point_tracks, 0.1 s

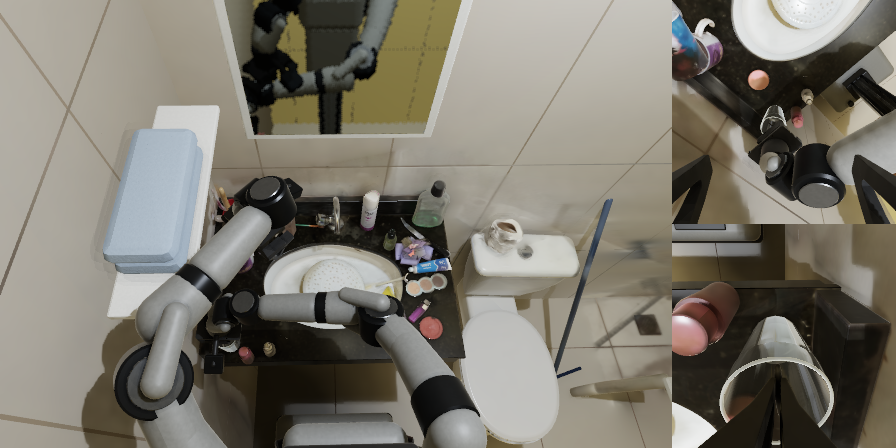R -283 286 1100, -9 51 85, -100 -4 -8, 3. L -151 35 880, 1 49 87, 74 58 -33, 89. Camera 1196, 1 -49 -87
0: (217.5, 321.8, 0.997)
1: (229.0, 337.0, 1.101)
2: (219.7, 336.8, 1.099)
10: (251.3, 211.0, 0.775)
11: (280.5, 257.8, 0.862)
12: (243.8, 225.6, 0.898)

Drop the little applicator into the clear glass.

0: (217.4, 322.0, 0.999)
1: (231.9, 337.1, 1.103)
2: (217.2, 337.0, 1.100)
10: (250.3, 211.3, 0.776)
11: (279.5, 258.0, 0.863)
12: (242.9, 225.9, 0.899)
